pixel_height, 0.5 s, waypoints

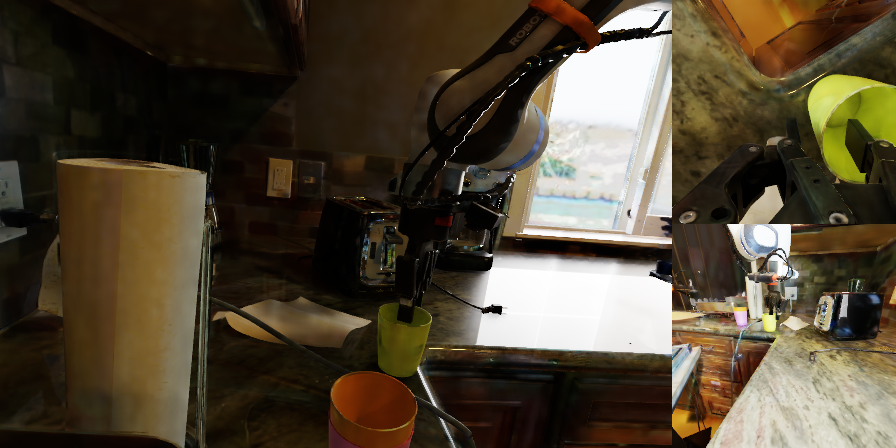R 134 237 518, -5 99 -10, -48 -11 -87, 40. Camera 314, 2 21 98, 100 -8 0

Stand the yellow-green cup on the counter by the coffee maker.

R411309078500500500460
